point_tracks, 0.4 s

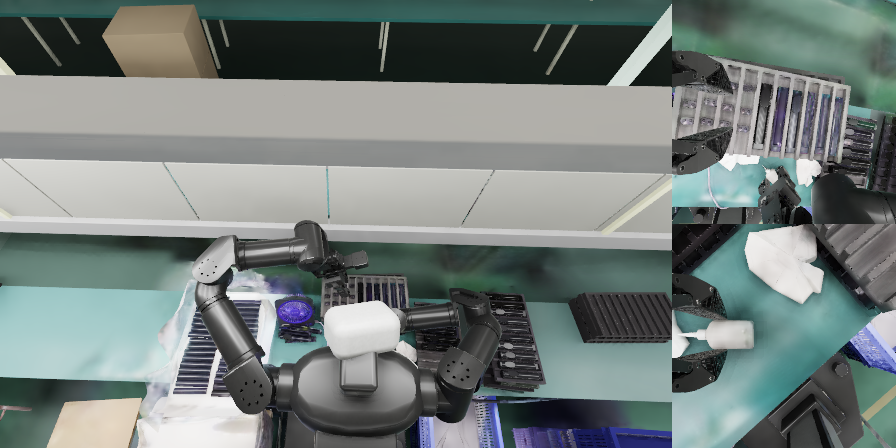R 163 540 1305, 4 56 82, -69 61 -38, 35. L 40 230 1182, 34 48 81, 11 83 -54, 38. Camera 1417, 0 -54 -84
0: (378.6, 351.2, 1.206)
1: (380.9, 353.2, 1.315)
2: (372.1, 363.7, 1.294)
10: (335.8, 275.5, 1.085)
11: (348.1, 294.7, 1.167)
12: (346.1, 279.8, 1.198)

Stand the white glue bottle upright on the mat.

0: (388.2, 354.2, 1.188)
1: (385.1, 353.3, 1.302)
2: (377.5, 360.3, 1.288)
10: (335.7, 275.6, 1.085)
11: (348.2, 294.8, 1.166)
12: (346.1, 279.6, 1.198)
